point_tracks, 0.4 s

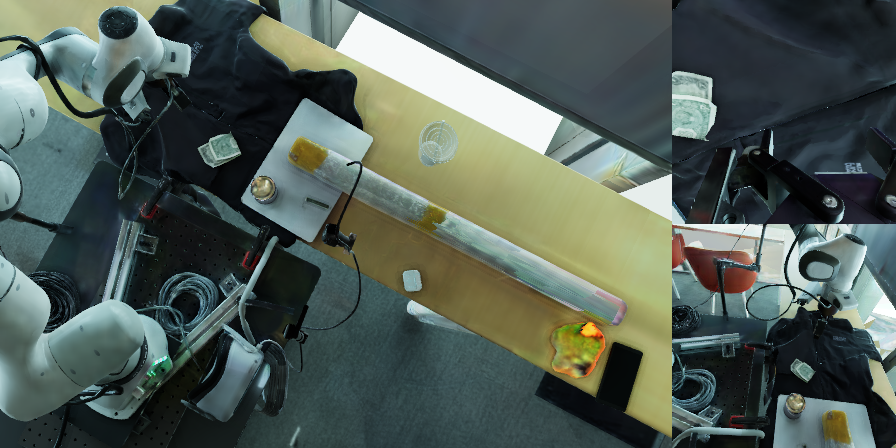R -380 -309 1442, 2 15 99, -66 -74 12, 89. Camera 1480, 1 -13 -99
0: (156.6, 70.6, 1.323)
1: (187.1, 107.7, 1.435)
2: (157.7, 74.2, 1.448)

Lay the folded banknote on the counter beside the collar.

0: (207.6, 109.6, 1.318)
1: (229.2, 145.9, 1.431)
2: (207.0, 106.1, 1.443)
